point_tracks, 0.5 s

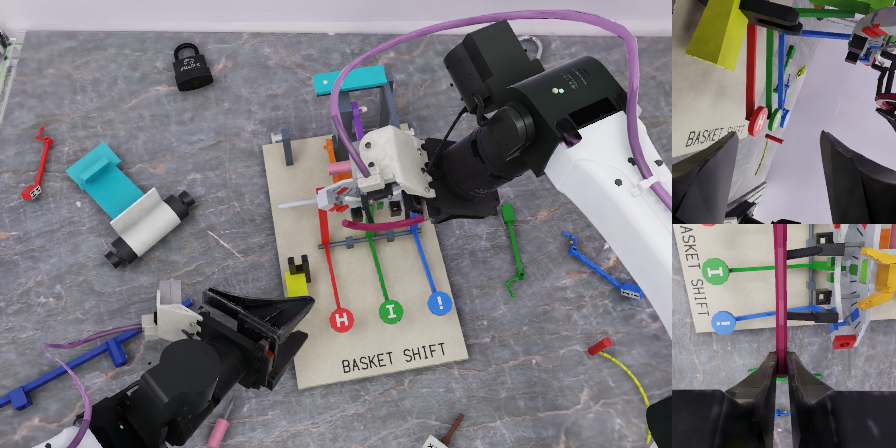R 107 -13 728, -49 36 79, -14 -93 33, 8. L -47 113 781, 49 -53 69, 16 -72 -68, 60. Camera 868, -1 -42 -91
0: (509.2, 165.9, 0.633)
1: (435.2, 223.9, 0.724)
2: (430.6, 200.7, 0.733)
10: (235.5, 391.7, 0.699)
11: (300.2, 298.1, 0.754)
12: (292.3, 340.2, 0.808)

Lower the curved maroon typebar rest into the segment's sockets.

0: (498.6, 165.6, 0.649)
1: (427.5, 224.1, 0.737)
2: (423.6, 207.9, 0.745)
10: (235.4, 391.7, 0.699)
11: (300.2, 298.0, 0.754)
12: (292.3, 340.1, 0.808)
